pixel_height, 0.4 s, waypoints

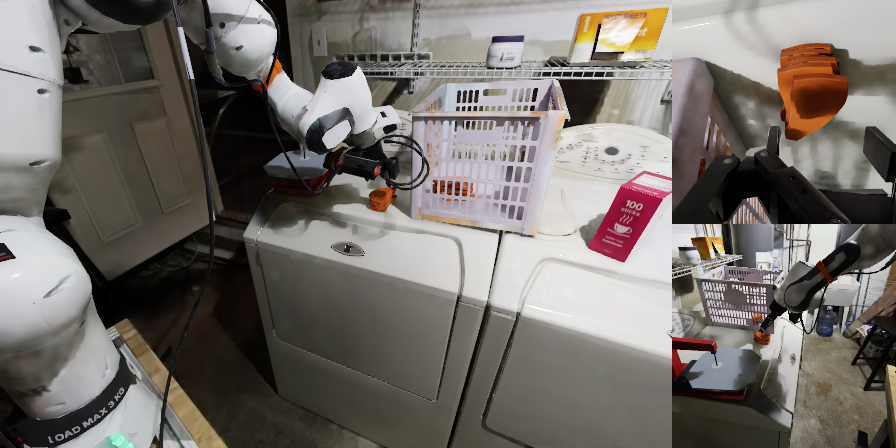R 102 368 819, 29 86 43, -82 -1 57, 64. Camera 449, -2 52 85, 100 4 0

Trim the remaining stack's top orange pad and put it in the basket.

R378192047500500499501
